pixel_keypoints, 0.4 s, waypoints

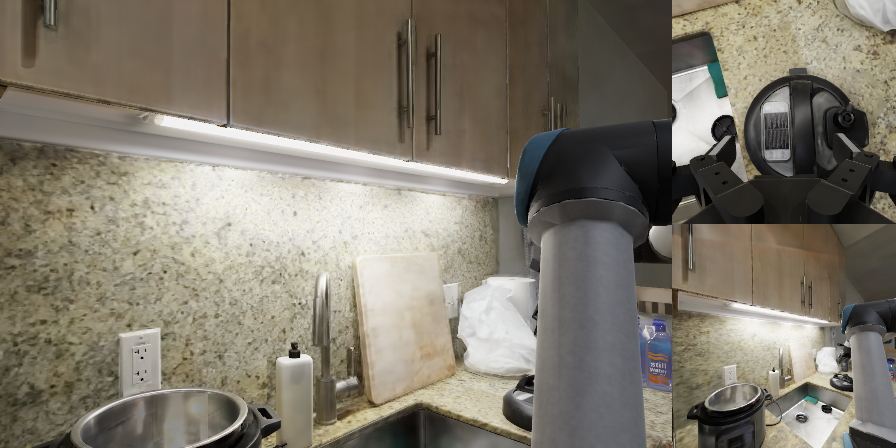R 494 251 1002, -18 94 29, 88 2 47, 85. Camera 436, 0 -100 2

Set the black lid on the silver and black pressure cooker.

R745603504712675505741668507
